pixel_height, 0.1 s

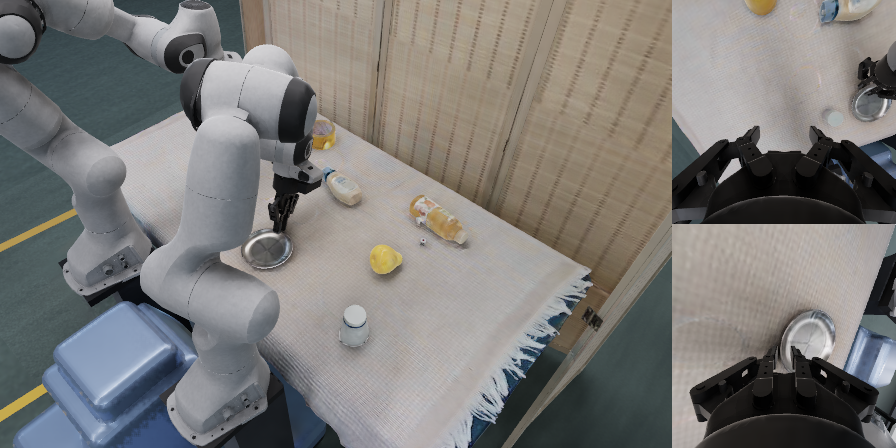R -155 1025 932, -19 90 -38, -41 -43 -81, 22. L -322 840 1147, 0 100 0, 40 0 -92, 78. Camera 1057, 0 74 67, 100 0 0

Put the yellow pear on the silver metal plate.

R280224034500500499540 L220123218500500500501
